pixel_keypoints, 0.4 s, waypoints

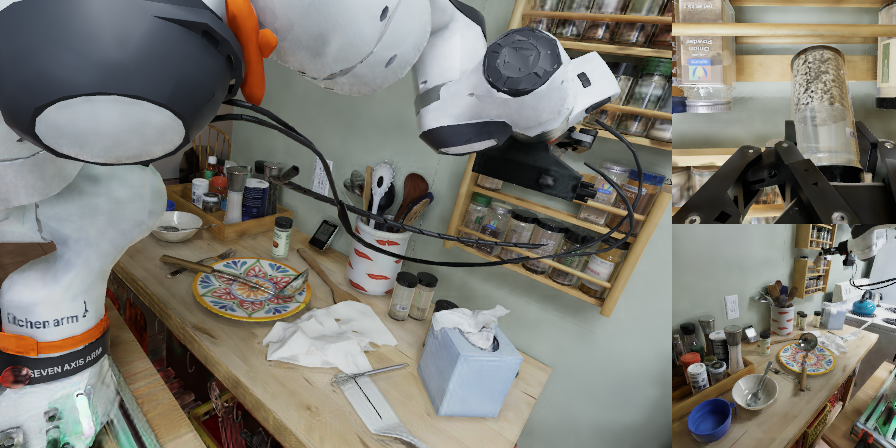R 370 -140 669, 55 7 83, -76 -37 53, 46. Camera 508, 17 -91 -37

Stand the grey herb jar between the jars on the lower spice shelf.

R709369551724402559707395528
